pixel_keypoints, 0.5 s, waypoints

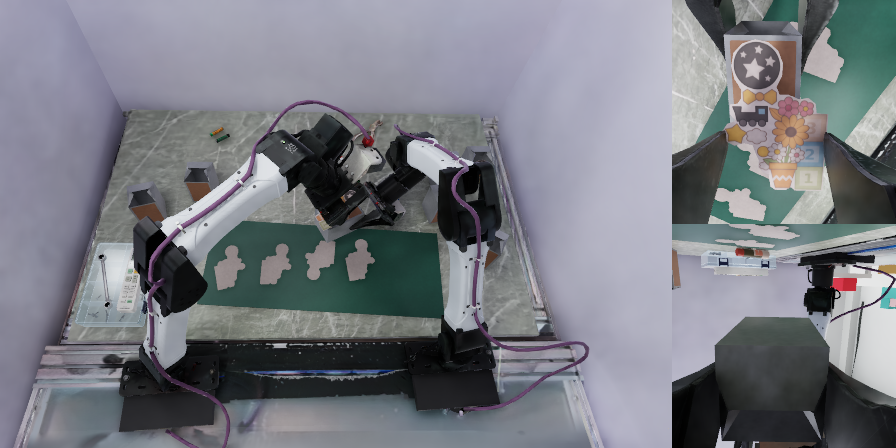R 30 -20 959, -75 61 26, 49 78 -40, 63. L -4 -38 858, 42 22 88, 50 76 -42, 73. Camera 952, 6 -48 -87

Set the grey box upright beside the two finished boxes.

R552440499505471497520505501 L471448507507494511487449505
